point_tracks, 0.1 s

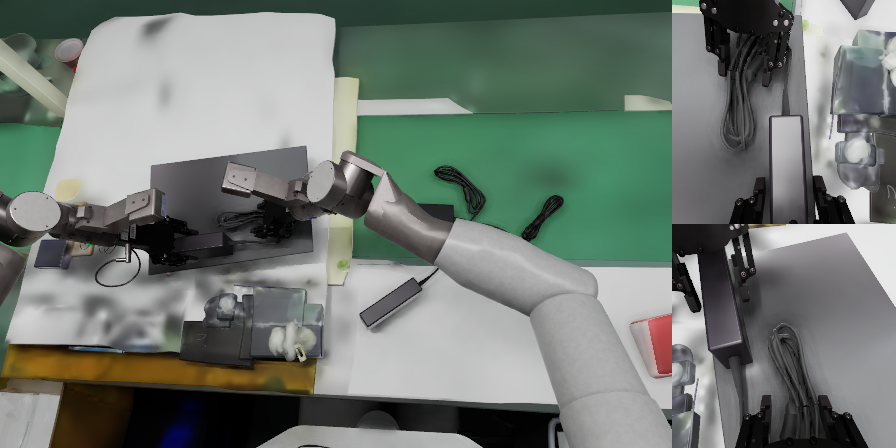R -152 -11 808, -62 17 77, 16 -93 33, 45. L -281 42 778, 64 22 73, 10 92 -37, 45. Camera 832, -10 -35 -93
0: (292.2, 206.5, 0.716)
1: (256.4, 233.8, 0.797)
2: (263.6, 203.9, 0.818)
10: (126.6, 233.0, 0.690)
11: (189.8, 261.9, 0.766)
12: (190.8, 230.0, 0.790)

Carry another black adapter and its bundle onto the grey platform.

0: (288.6, 197.3, 0.680)
1: (251.2, 227.0, 0.761)
2: (259.1, 195.2, 0.783)
10: (113.7, 224.9, 0.656)
11: (181.4, 255.9, 0.732)
12: (182.6, 222.3, 0.756)
